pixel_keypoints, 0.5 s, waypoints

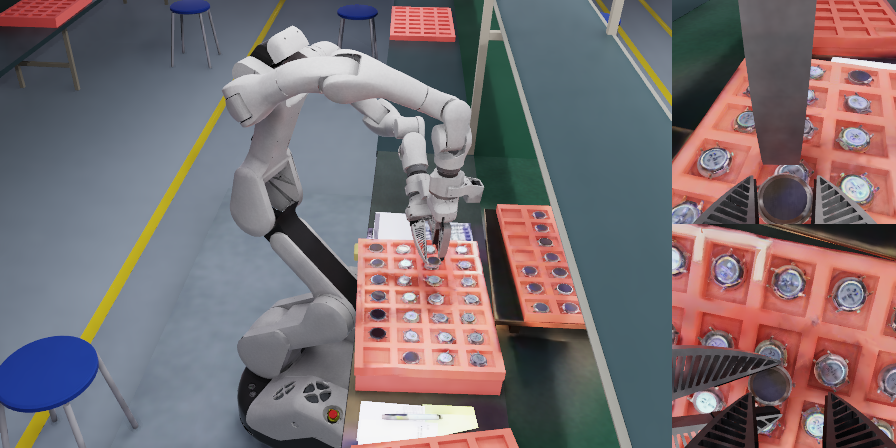R 277 60 1833, -1 80 61, 18 60 -78, 48. L 270 90 1886, 14 94 -31, -98 10 -15, 40. Base. Head 0 55. Camera 1309, 0 -83 -56

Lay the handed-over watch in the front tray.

R607480500598521502607547499 L590488500588550501606547500 B500500500
